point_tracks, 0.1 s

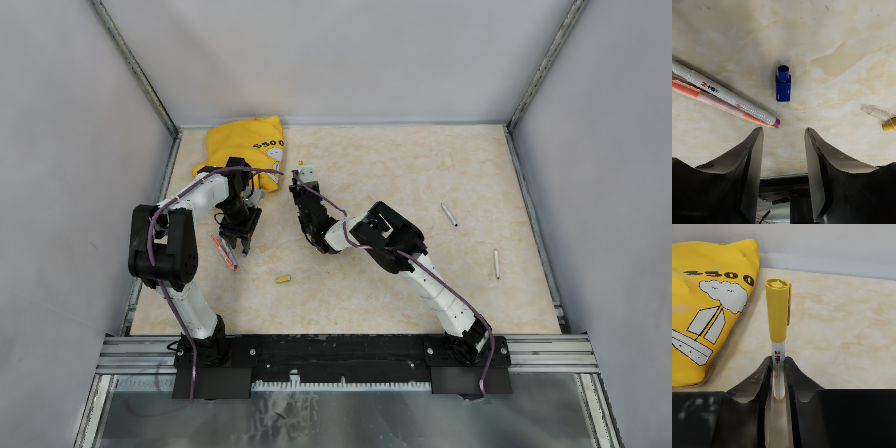R -97 -135 1092, -19 -86 48, 98 -17 7, 9. L -260 54 1013, 2 50 86, 96 22 -15, 32. Camera 961, -3 -48 -87
0: (309.4, 212.5, 1.035)
1: (298.3, 179.1, 1.091)
2: (308.0, 177.4, 1.093)
10: (229.4, 221.5, 0.910)
11: (250.0, 246.0, 1.009)
12: (232.6, 241.7, 1.017)

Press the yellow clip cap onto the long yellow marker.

0: (309.4, 212.5, 1.035)
1: (299.8, 178.8, 1.091)
2: (306.5, 177.7, 1.093)
10: (229.4, 221.5, 0.910)
11: (250.0, 245.9, 1.009)
12: (232.6, 241.7, 1.017)
